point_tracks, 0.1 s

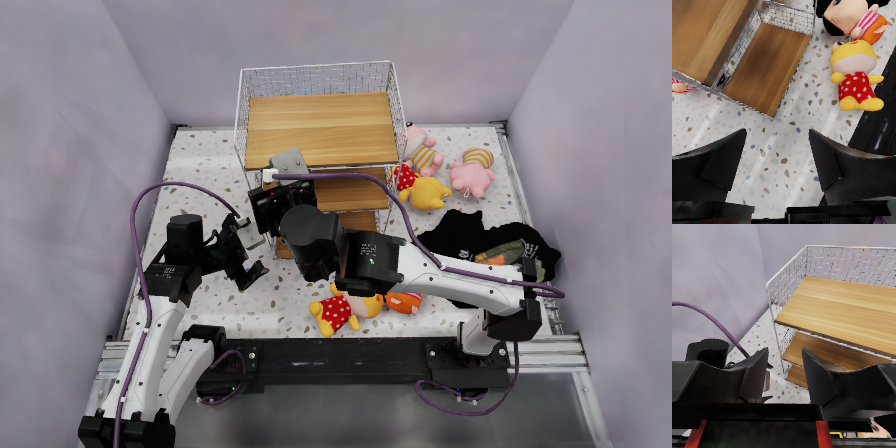R -110 -58 643, -47 -73 49, 88 -39 27, 49. L -183 67 864, 69 -18 70, 50 82 -28, 88. Camera 980, -1 -47 -88
0: (301.7, 243.3, 0.584)
1: (253.0, 197.9, 0.634)
2: (290.4, 183.3, 0.652)
10: (208.4, 266.4, 0.780)
11: (267.3, 272.9, 0.848)
12: (246.7, 233.4, 0.879)

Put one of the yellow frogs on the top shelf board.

0: (299.2, 241.3, 0.586)
1: (250.0, 198.0, 0.637)
2: (287.4, 182.2, 0.655)
10: (218.9, 283.6, 0.774)
11: (274.6, 288.6, 0.854)
12: (249.8, 252.0, 0.887)
